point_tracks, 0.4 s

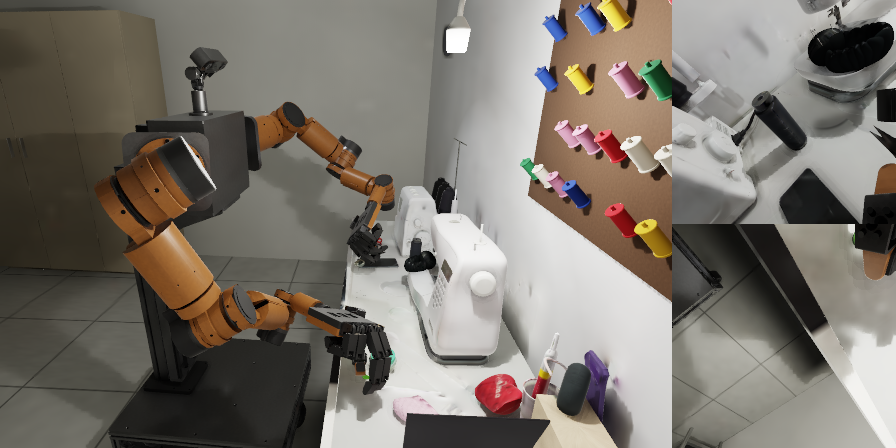R 63 361 956, 4 100 3, -11 -3 99, 71, tips -96 -70 152, -117 -142 154, -94 -162 152, -38 -90 42, -19 -109 34. L 159 119 1509, 67 71 23, -5 35 -94, 10, tips -100 81 142, -94 109 138, -52 100 132, -37 91 42, -19 109 34. Camera 715, 0 -94 -34
0: (361.0, 326.6, 0.952)
1: (366.3, 384.9, 0.911)
2: (359.5, 369.3, 1.001)
3: (-0.096, -0.070, 0.152)
4: (-0.117, -0.142, 0.154)
5: (-0.094, -0.162, 0.152)
6: (-0.038, -0.090, 0.042)
7: (-0.019, -0.109, 0.034)
10: (357.5, 233.4, 1.482)
11: (378.8, 257.6, 1.495)
12: (378.4, 254.3, 1.523)
13: (-0.100, 0.081, 0.142)
14: (-0.094, 0.109, 0.138)
15: (-0.052, 0.100, 0.132)
16: (-0.037, 0.091, 0.042)
17: (-0.019, 0.109, 0.034)

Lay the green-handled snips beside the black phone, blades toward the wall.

0: (361.0, 326.5, 0.952)
1: (366.3, 384.8, 0.912)
2: (359.5, 369.4, 1.001)
4: (-0.117, -0.142, 0.153)
6: (-0.038, -0.091, 0.042)
7: (-0.019, -0.109, 0.035)
10: (358.3, 234.5, 1.484)
11: (379.5, 258.6, 1.498)
12: (379.2, 255.4, 1.524)
16: (-0.037, 0.091, 0.043)
